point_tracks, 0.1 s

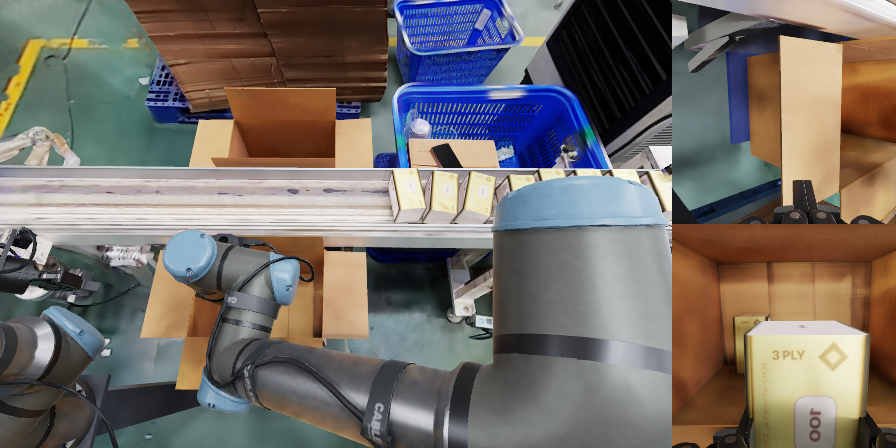R -217 172 754, 0 40 92, 100 0 0, 62. L -579 149 777, 67 30 68, 75 -26 -61, 0. Camera 802, 0 -40 -92
0: (226.0, 287.0, 0.644)
1: (224.3, 298.6, 0.754)
2: (259.6, 298.7, 0.754)
10: (26.9, 277.0, 0.695)
11: (94.3, 285.9, 0.771)
12: (91.8, 287.2, 0.784)

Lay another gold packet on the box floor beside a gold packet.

0: (237.1, 296.7, 0.712)
1: (237.7, 306.1, 0.822)
2: (263.0, 306.2, 0.822)
10: (26.9, 276.9, 0.695)
11: (94.3, 285.9, 0.771)
12: (91.8, 287.1, 0.784)
